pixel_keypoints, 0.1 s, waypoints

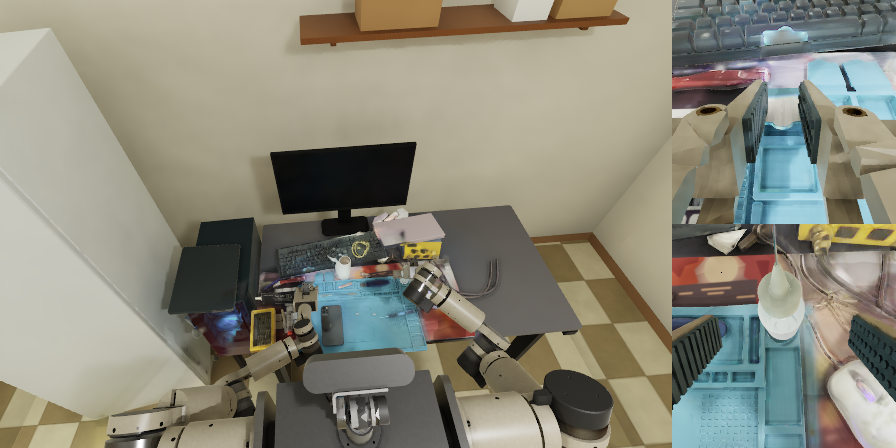R 277 191 1314, -1 18 98, 100 -6 2, 75. L -109 241 1338, -3 -22 98, 100 -6 2, 20. Camera 1206, -3 -66 -75

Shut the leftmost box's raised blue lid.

R579572501558575501585573501 L471615504479594504466595503
